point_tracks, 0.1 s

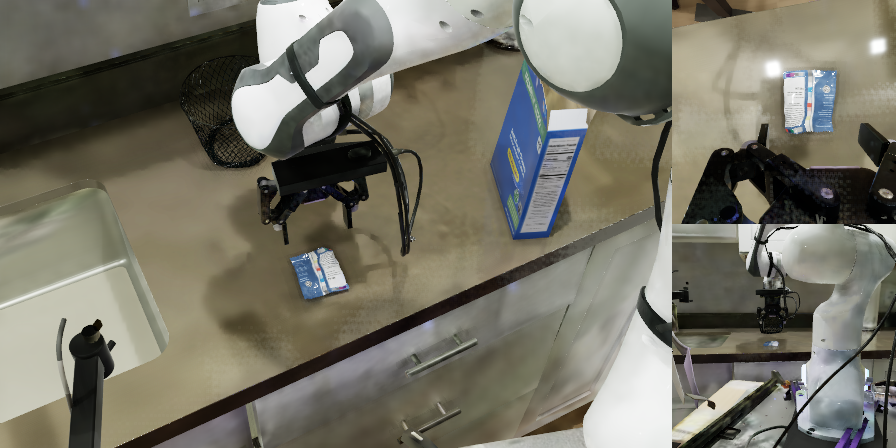R -26 13 1007, 8 79 61, -95 24 -19, 88. Camera 824, 0 -67 -74
0: (308.6, 162.0, 0.934)
1: (353.7, 224.2, 1.018)
2: (280.1, 242.9, 0.997)

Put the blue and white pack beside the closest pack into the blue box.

0: (305.8, 164.3, 0.939)
1: (349.5, 228.3, 1.021)
2: (275.9, 245.3, 0.999)
